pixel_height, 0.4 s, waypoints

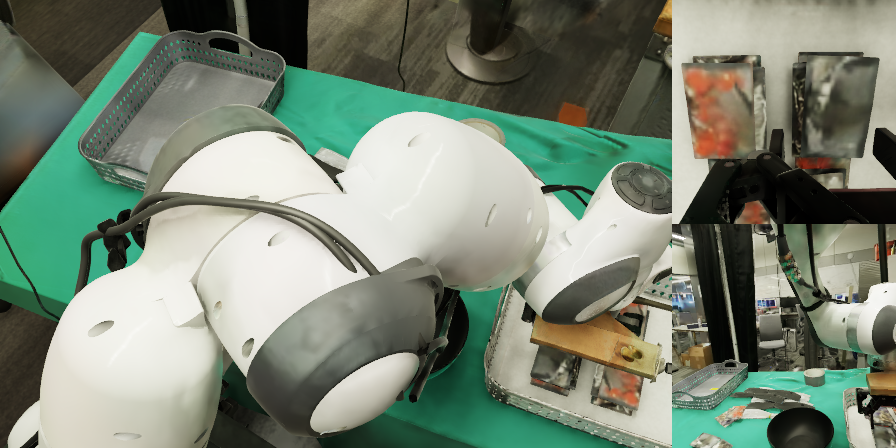R 316 894 406, 6 100 -3, -93 6 37, 65. Camera 961, 0 83 56, 100 0 0

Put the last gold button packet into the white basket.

R570339073500500500501
